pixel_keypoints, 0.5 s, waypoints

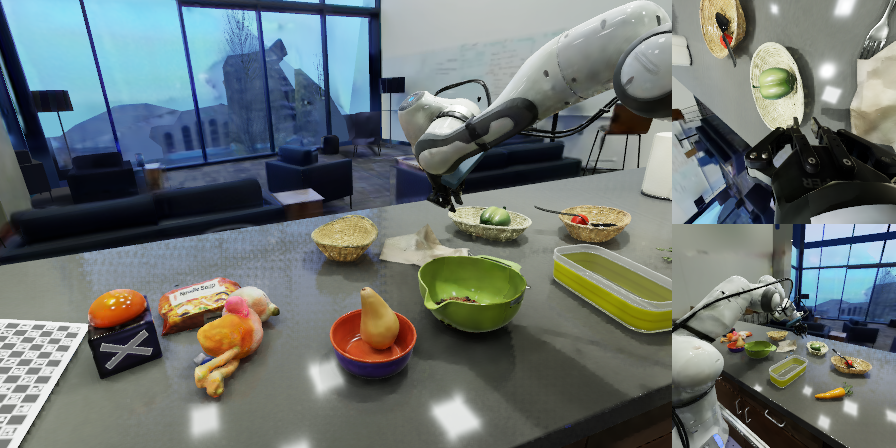R 334 -54 1023, 48 65 58, -69 70 -21, 28. Camera 422, -5 -94 -34

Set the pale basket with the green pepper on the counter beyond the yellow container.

R607408481633437487610477472
